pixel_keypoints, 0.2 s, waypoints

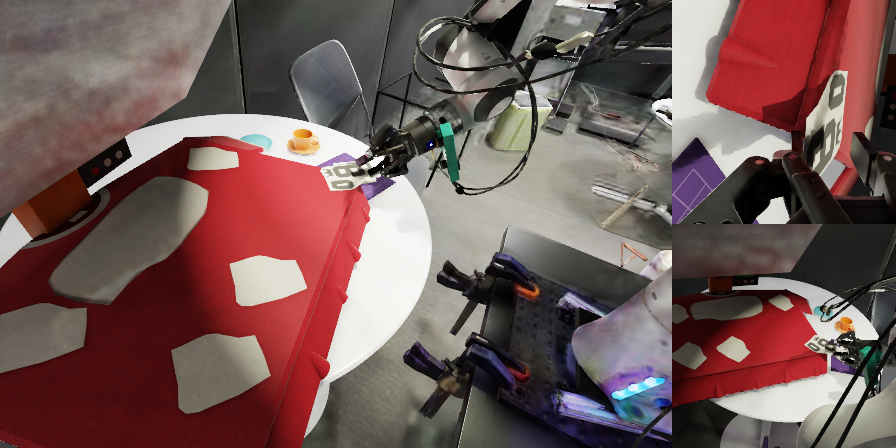R 63 -123 738, -87 49 6, -37 -57 -74, 37. Camera 526, 10 -72 -69

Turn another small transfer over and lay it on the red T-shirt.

R575381499532434504523409505
